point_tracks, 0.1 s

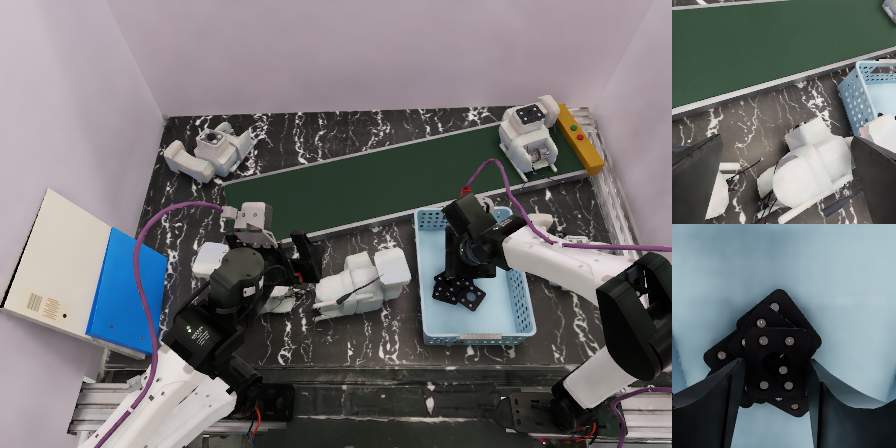R 269 98 1013, 4 12 99, 100 1 -4, 44. L -72 39 847, 33 -63 70, 91 0 -42, 92. Camera 968, -5 -52 -85
0: (477.2, 268.7, 0.894)
1: (447.4, 270.1, 1.014)
2: (478.0, 270.7, 1.012)
10: (266.2, 295.9, 0.762)
11: (323.6, 246.7, 0.823)
12: (268.6, 245.3, 0.870)

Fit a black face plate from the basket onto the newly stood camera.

0: (479.1, 262.1, 0.879)
1: (450.5, 264.6, 0.999)
2: (477.8, 264.9, 0.997)
